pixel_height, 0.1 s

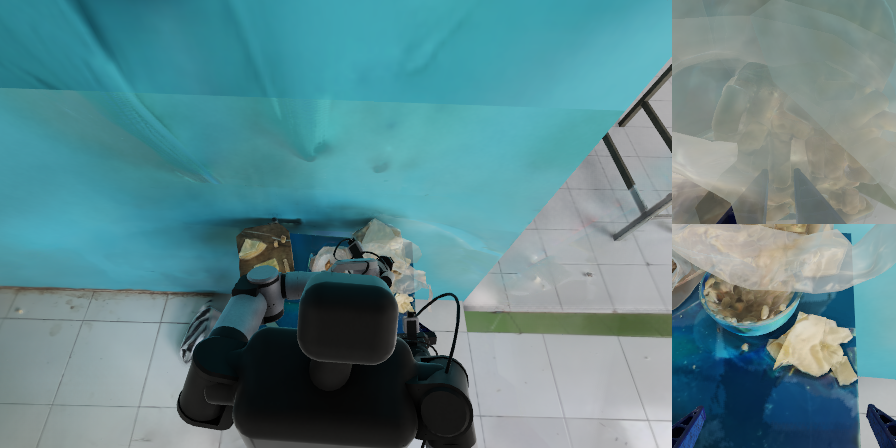R 234 1188 373, -8 56 82, 100 1 9, 103. L 174 1162 555, 23 79 57, 76 -51 40, 18. Camera 1277, 2 85 53, 100 -3 0

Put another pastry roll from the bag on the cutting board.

L380267110500500500501
